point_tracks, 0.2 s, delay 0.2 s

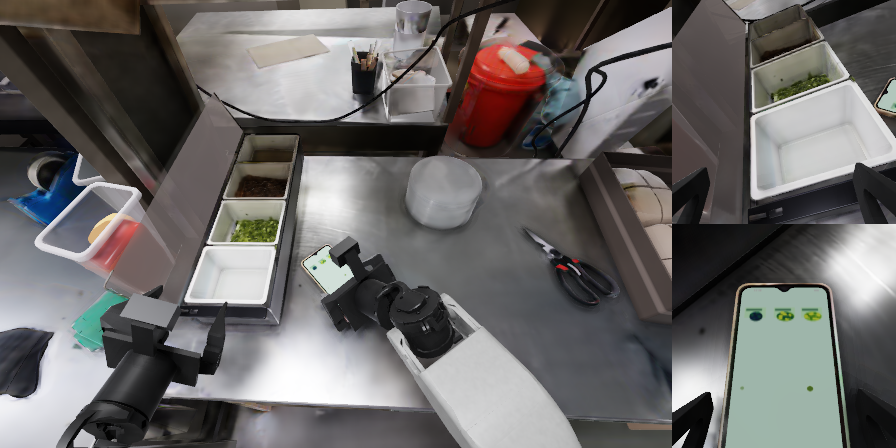R 15 114 544, -45 -5 89, 77 -53 36, 89. L -204 110 399, 6 -54 84, 94 31 13, 89. Camera 526, -3 -59 -81
0: (381.1, 301.9, 0.437)
1: (321.4, 301.4, 0.524)
2: (364.6, 266.8, 0.563)
10: (134.4, 390.4, 0.299)
11: (229.0, 312.7, 0.406)
12: (150.6, 291.6, 0.392)

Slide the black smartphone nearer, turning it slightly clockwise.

0: (377.2, 300.2, 0.443)
1: (319.0, 298.4, 0.531)
2: (361.4, 264.8, 0.569)
10: (132.6, 389.1, 0.298)
11: (227.9, 311.5, 0.405)
12: (149.3, 290.2, 0.391)
